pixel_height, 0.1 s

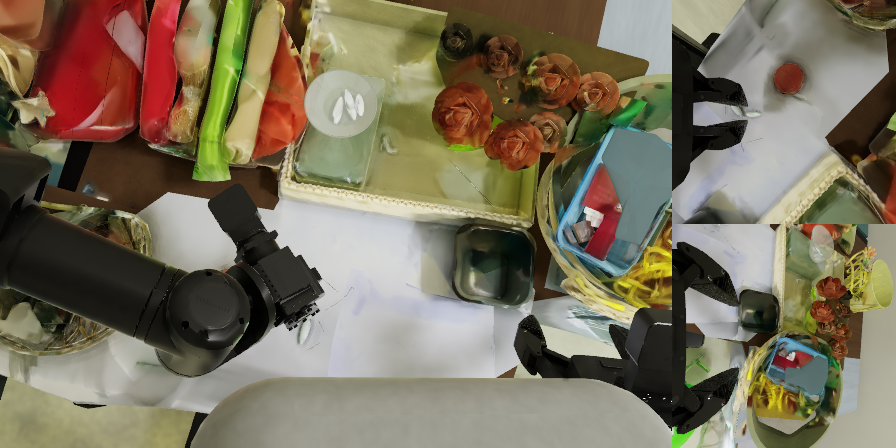R 284 772 36, 6 81 58, 99 1 -11, 92. L -60 896 67, 1 100 0, 84 0 54, 20. Camera 955, 0 98 20, 100 0 0

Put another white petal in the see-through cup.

L296302054500500500499
